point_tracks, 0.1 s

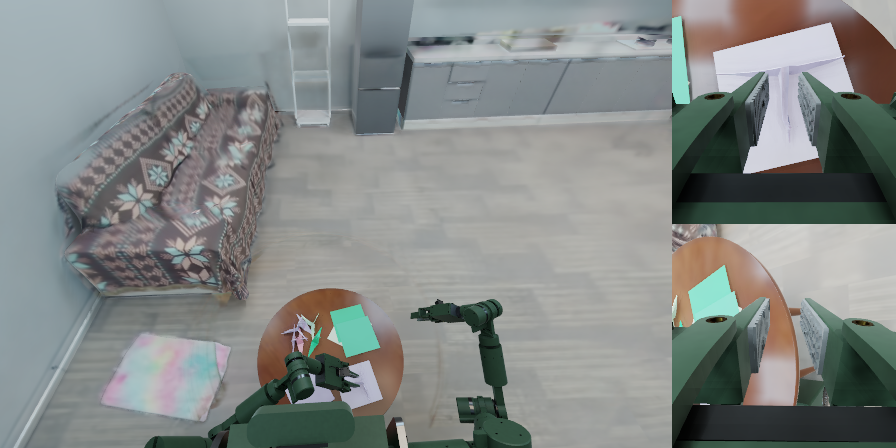R 324 371 1239, -46 32 83, 87 37 34, 25. L 69 577 1141, 56 51 65, 5 76 -64, 24. Camera 1274, 0 -70 -72
0: (439.3, 314.4, 1.140)
1: (412.8, 315.3, 1.231)
2: (421.4, 318.3, 1.246)
10: (336.4, 374.4, 1.062)
11: (355.3, 387.3, 1.127)
12: (354.2, 374.3, 1.155)

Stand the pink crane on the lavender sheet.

0: (439.3, 314.3, 1.139)
1: (412.7, 315.2, 1.231)
2: (421.6, 318.3, 1.246)
10: (335.9, 373.3, 1.056)
11: (355.0, 386.5, 1.119)
12: (353.8, 372.9, 1.149)
